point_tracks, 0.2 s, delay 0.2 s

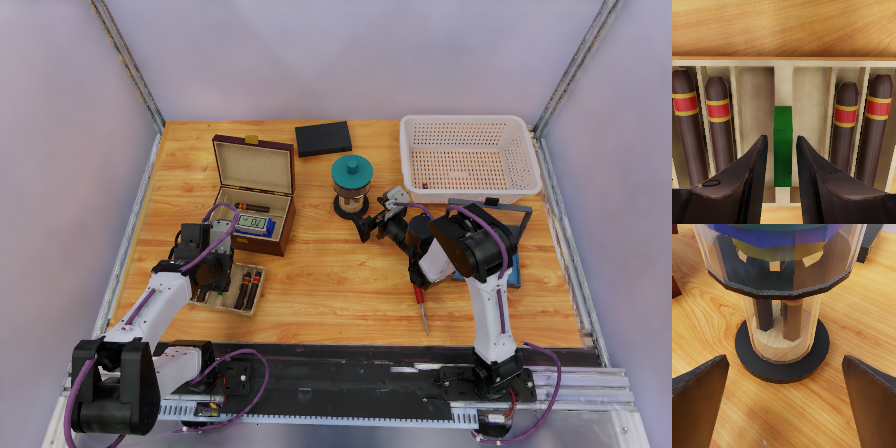R 81 -39 1087, -62 -66 43, 78 -54 31, 84. L -271 134 1013, 10 2 99, 98 14 -11, 22. Camera 976, -2 -50 -86
0: (399.4, 240.2, 1.036)
1: (351.9, 219.7, 1.071)
2: (382.6, 198.3, 1.103)
10: (202.5, 285.8, 0.893)
11: (231.8, 281.1, 1.010)
12: (215.2, 278.4, 1.015)

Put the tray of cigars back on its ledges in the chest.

0: (399.4, 240.3, 1.036)
1: (351.9, 219.8, 1.071)
2: (382.7, 198.3, 1.103)
10: (199.7, 281.9, 0.875)
11: (225.2, 276.7, 0.993)
12: (217.1, 275.4, 0.995)
